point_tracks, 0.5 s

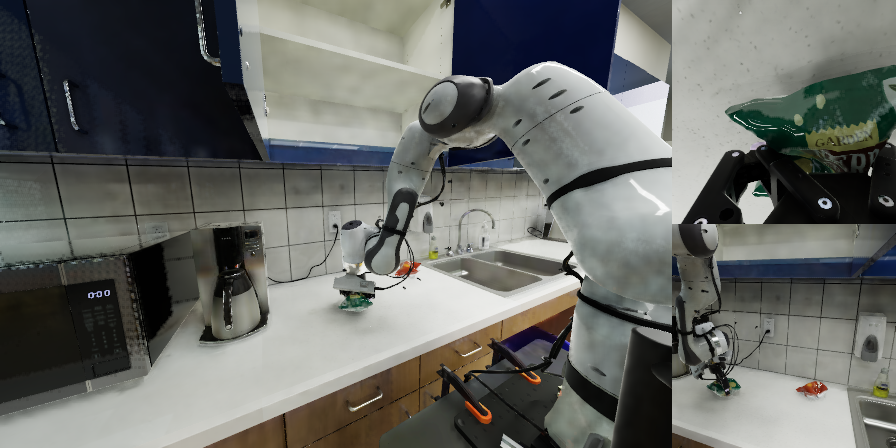R 89 313 753, 11 91 40, -96 0 27, 72. Camera 437, -4 -99 -13
0: (356.3, 278.4, 0.705)
1: (369.9, 303.6, 0.741)
2: (346.9, 300.9, 0.766)

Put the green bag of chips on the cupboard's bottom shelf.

0: (362.2, 246.3, 0.643)
1: (374.5, 275.1, 0.681)
2: (354.0, 273.7, 0.701)
